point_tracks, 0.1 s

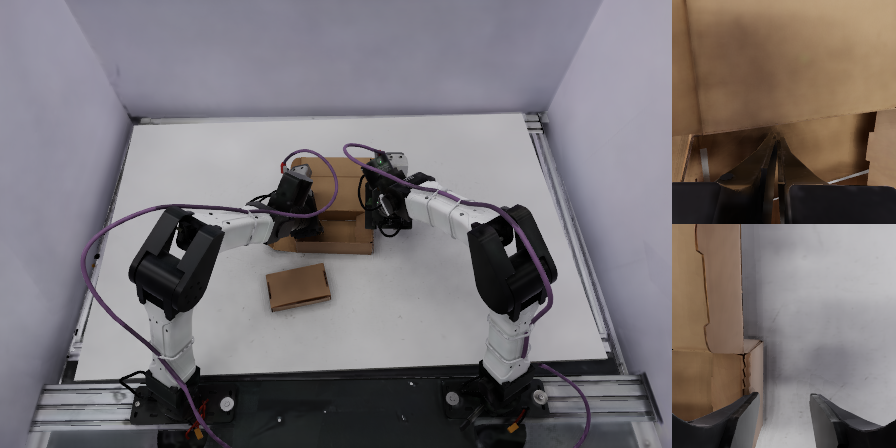R 113 -2 1070, -1 4 100, 100 1 0, 40. L -41 8 1109, 35 -9 93, 91 -19 -36, 0. Camera 969, -1 -52 -85
0: (391.4, 221.0, 0.950)
1: (371.9, 223.1, 1.070)
2: (397.9, 223.4, 1.071)
10: (297.7, 232.5, 0.997)
11: (322.7, 226.5, 1.105)
12: (315.2, 228.0, 1.112)

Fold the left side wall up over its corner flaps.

0: (394.0, 221.3, 0.947)
1: (376.1, 223.7, 1.068)
2: (402.2, 224.0, 1.066)
10: (297.7, 232.5, 0.997)
11: (322.7, 226.5, 1.105)
12: (315.2, 228.1, 1.112)
